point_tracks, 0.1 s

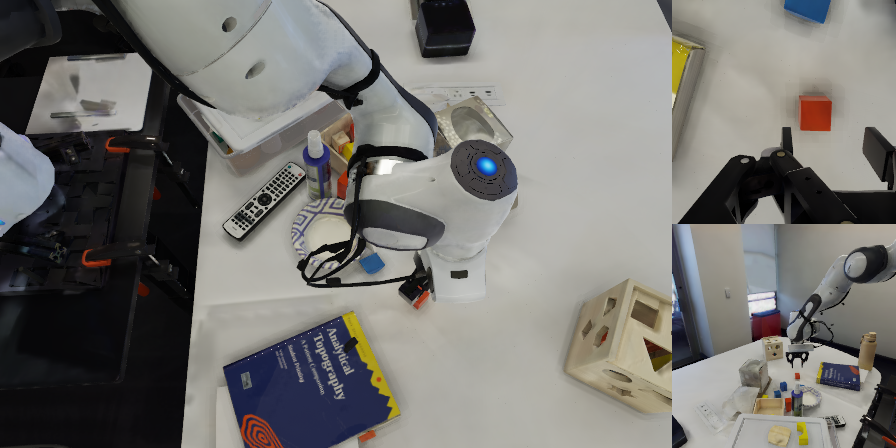R 148 98 725, 0 44 90, 69 -65 32, 55. Camera 783, -1 -44 -90
0: (439.1, 255.2, 0.617)
1: (409.7, 297.9, 0.713)
2: (437.9, 267.1, 0.737)

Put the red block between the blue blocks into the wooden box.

0: (443.1, 262.2, 0.634)
1: (414.6, 303.3, 0.729)
2: (440.6, 272.4, 0.754)
